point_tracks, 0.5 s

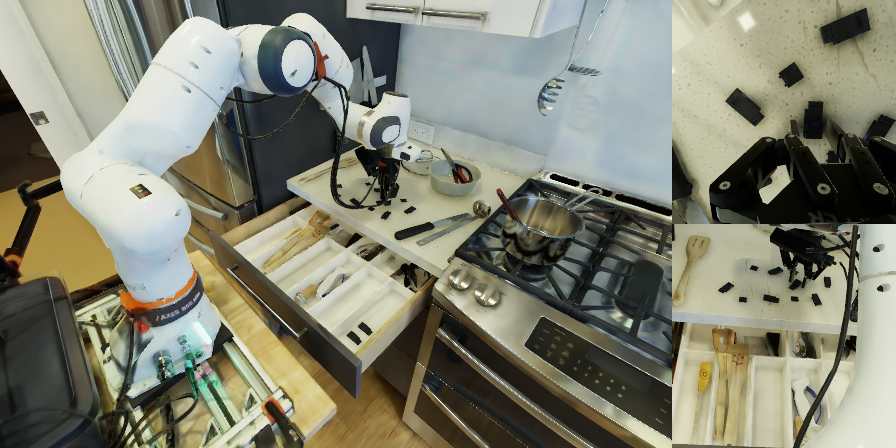R 167 -84 1110, 1 79 61, -22 -59 77, 36. Camera 638, -1 -79 -62
0: (388.7, 167.2, 1.037)
1: (388.3, 203.7, 1.088)
2: (382.7, 194.9, 1.132)

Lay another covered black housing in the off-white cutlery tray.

0: (389.0, 167.5, 1.039)
1: (388.8, 203.8, 1.092)
2: (383.2, 194.9, 1.135)
